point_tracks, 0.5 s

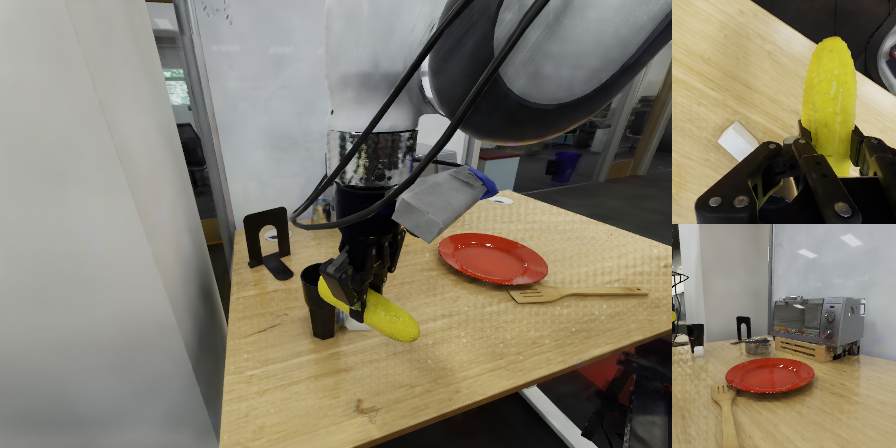R 39 104 360, 3 91 41, -67 32 -67, 33. Camera 421, -2 -91 -42
0: (368.3, 219.3, 0.310)
1: (378.0, 294.5, 0.378)
2: (353.7, 315.5, 0.342)

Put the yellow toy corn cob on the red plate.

0: (405.1, 202.8, 0.354)
1: (402.3, 277.6, 0.410)
2: (395.0, 284.1, 0.397)
